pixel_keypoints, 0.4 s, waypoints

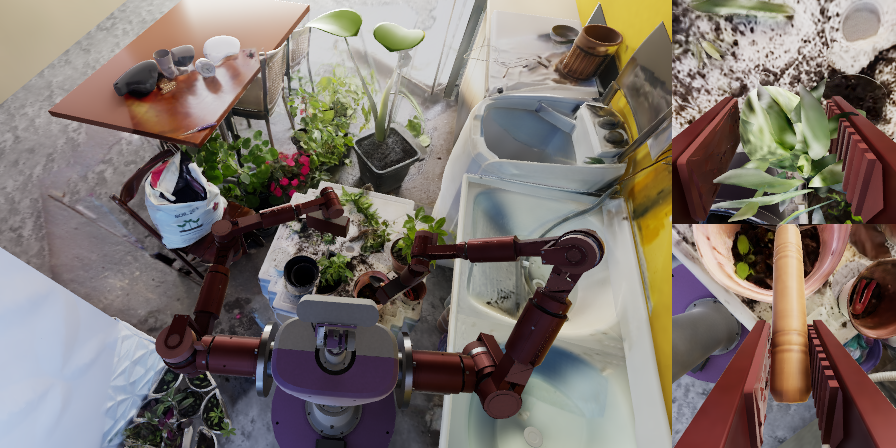R 197 235 1206, -9 42 90, 84 -46 30, 15. L -31 58 1456, -1 55 84, 95 27 -17, 40. Camera 1383, 1 -55 -84

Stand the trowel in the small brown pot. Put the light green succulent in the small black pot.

R567586490555604492560598490 L492492486497519487487514486
